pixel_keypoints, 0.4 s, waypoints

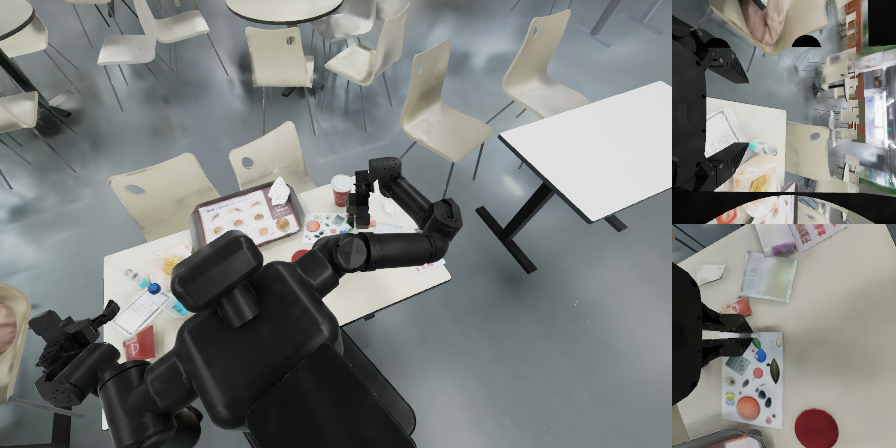R 75 -1 1223, -1 49 87, -100 0 -1, 9. L -753 262 958, -38 -28 88, 89 -38 27, 108. Camera 1055, 0 -54 -84

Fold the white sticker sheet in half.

R520469482520495483516495483
